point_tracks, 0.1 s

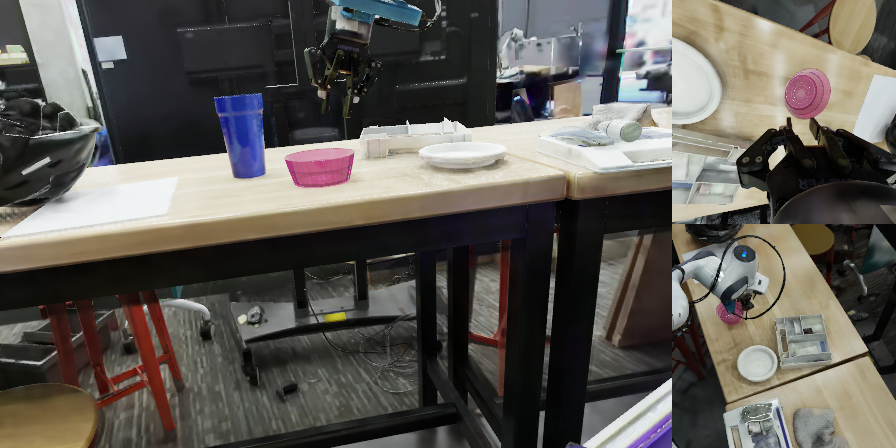R 1 -200 780, -15 96 23, -93 -5 -38, 37. Camera 173, -8 -95 -32
0: (347.5, 36.2, 0.752)
1: (351.5, 111.6, 0.790)
2: (321.3, 106.7, 0.769)

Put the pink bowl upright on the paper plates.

0: (361.5, 43.6, 0.738)
1: (363.9, 120.1, 0.776)
2: (333.6, 114.8, 0.753)
